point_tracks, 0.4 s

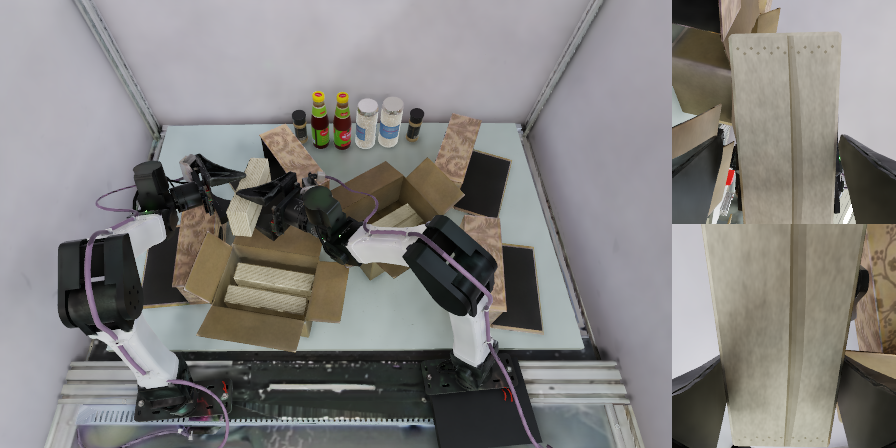R -189 -40 873, -85 -38 36, 0 69 73, 70. L -210 -76 915, 87 -34 35, 2 -70 -72, 84. Camera 951, -1 -50 -86
0: (293.6, 226.4, 0.830)
1: (244.5, 189.6, 0.840)
2: (251.2, 219.9, 0.905)
10: (189.4, 207.3, 0.872)
11: (239.1, 171.8, 0.878)
12: (245.9, 206.9, 0.952)

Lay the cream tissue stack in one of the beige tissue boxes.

0: (293.6, 226.4, 0.830)
1: (244.8, 190.8, 0.842)
2: (251.0, 219.0, 0.903)
10: (195.1, 207.3, 0.869)
11: (244.7, 171.1, 0.874)
12: (251.2, 206.4, 0.950)
